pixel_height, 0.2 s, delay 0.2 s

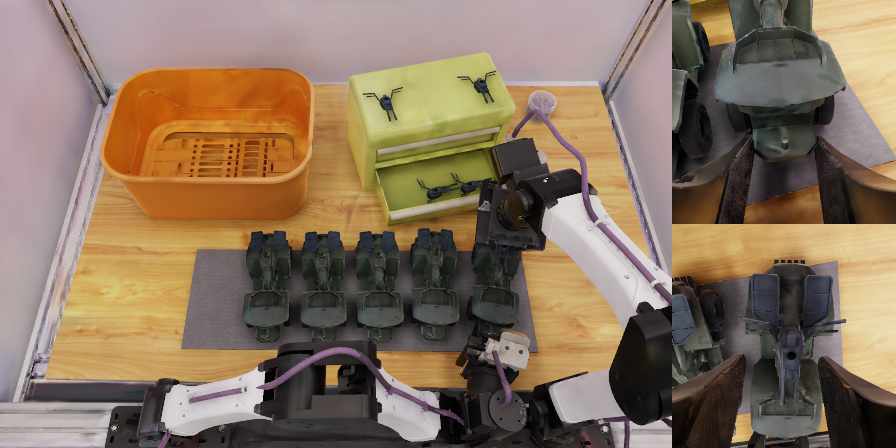R 272 840 467, 9 90 42, 98 -2 -18, 52. L 252 930 332, 29 9 95, 96 2 -29, 43. Camera 969, -1 86 51, 100 1 0

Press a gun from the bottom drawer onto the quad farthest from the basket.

R506221176499485498501 L489334039500499499523
